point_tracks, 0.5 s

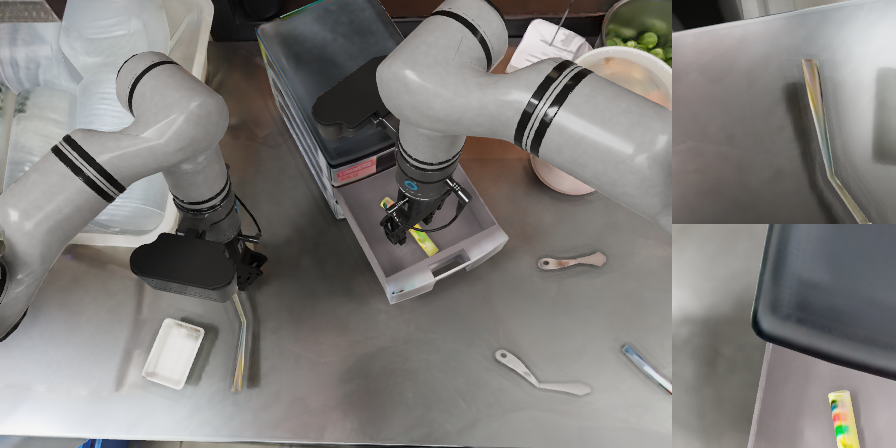R 95 1 676, 5 36 93, 78 -60 18, 36. L -129 74 712, 2 54 84, -98 -17 13, 7. Camera 713, -5 -36 -93
0: (421.5, 183.9, 0.564)
1: (395.3, 238.5, 0.671)
2: (429.3, 211.7, 0.681)
10: (219.4, 232.3, 0.611)
11: (227.4, 278.8, 0.714)
12: (247.4, 282.7, 0.710)

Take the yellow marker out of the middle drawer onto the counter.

0: (420.6, 184.9, 0.570)
1: (402.2, 233.0, 0.679)
2: (421.7, 217.4, 0.685)
10: (219.4, 232.5, 0.611)
11: (230.1, 279.4, 0.713)
12: (244.7, 282.2, 0.711)
